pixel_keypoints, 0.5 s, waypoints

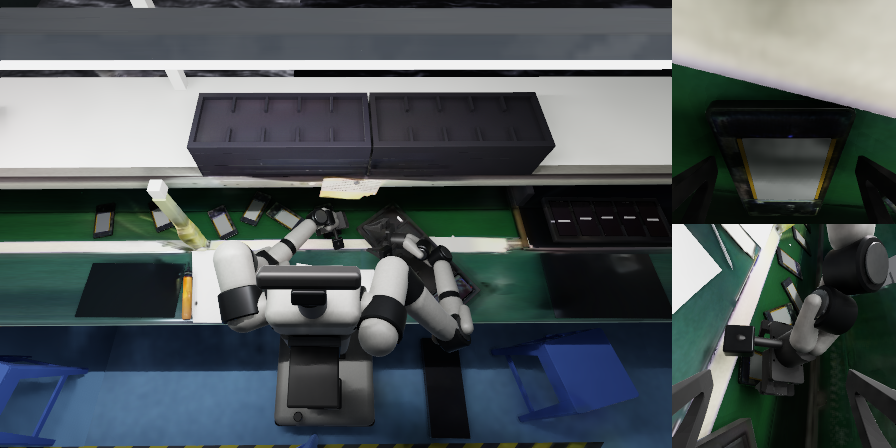R 114 51 1241, -90 -5 43, -15 -89 -43, 89. L -26 11 1466, -10 20 98, -95 27 -15, 88. Camera 1317, 1 -46 -89

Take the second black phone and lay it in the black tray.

R565525500534539498530503502 L496495506480509505507498506
